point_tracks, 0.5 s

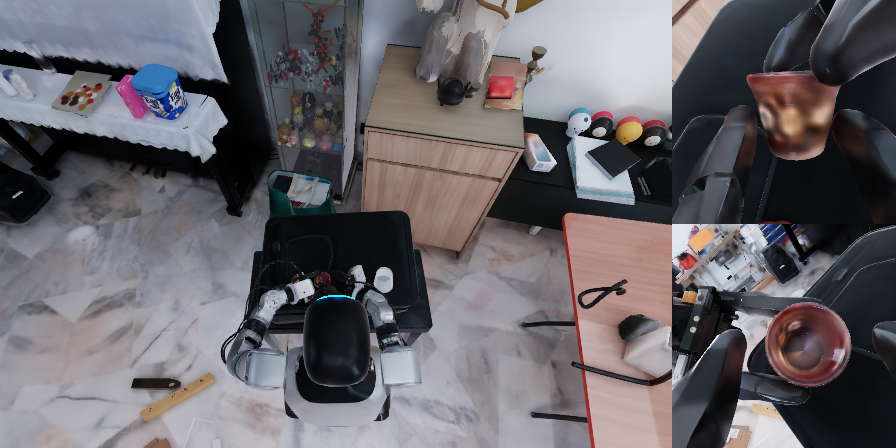R -24 179 1117, -85 -34 41, 51 -35 78, 69. L -52 185 1133, 77 -21 60, 36 92 -14, 40. Camera 1846, -2 -53 -85
0: (361.7, 296.6, 1.068)
1: (320.6, 287.5, 1.082)
2: (335.7, 274.1, 1.152)
10: (287.8, 294.0, 1.061)
11: (323.1, 290.6, 1.129)
12: (316.4, 272.8, 1.138)

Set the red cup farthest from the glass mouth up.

0: (359.5, 295.3, 1.072)
1: (318.6, 286.4, 1.085)
2: (333.6, 273.1, 1.155)
10: (287.9, 294.0, 1.061)
11: (322.4, 288.7, 1.130)
12: (317.1, 274.7, 1.137)
